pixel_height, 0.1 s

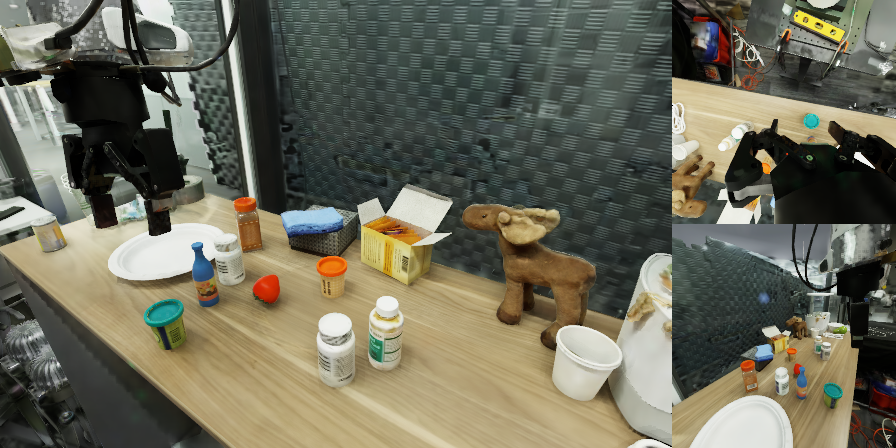R -221 172 332, 2 98 -21, -89 12 44, 84. Camera 373, -1 45 89, 100 2 0

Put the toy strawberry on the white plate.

R144234195500503500488
